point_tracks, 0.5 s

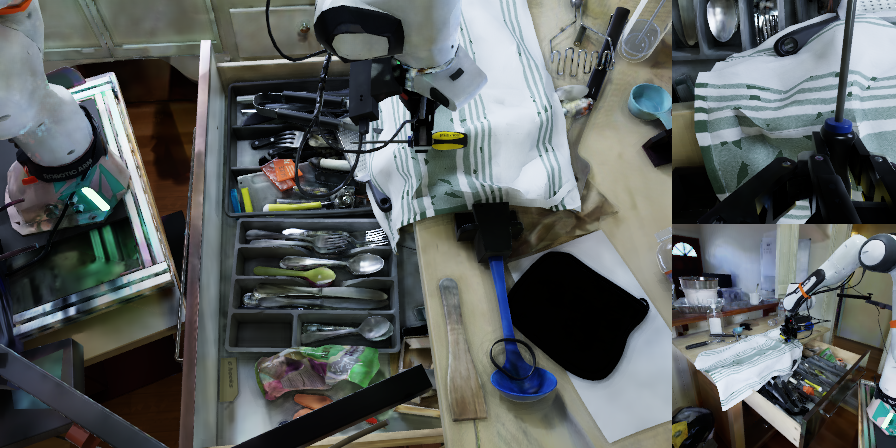R 140 -137 914, 12 45 88, 6 -89 45, 21. Camera 808, 0 -46 -89
0: (423.0, 92.1, 0.808)
1: (421.5, 151.1, 0.904)
2: (421.3, 130.4, 0.923)

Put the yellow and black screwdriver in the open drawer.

0: (426.1, 79.0, 0.783)
1: (423.2, 136.2, 0.884)
2: (423.1, 125.9, 0.893)
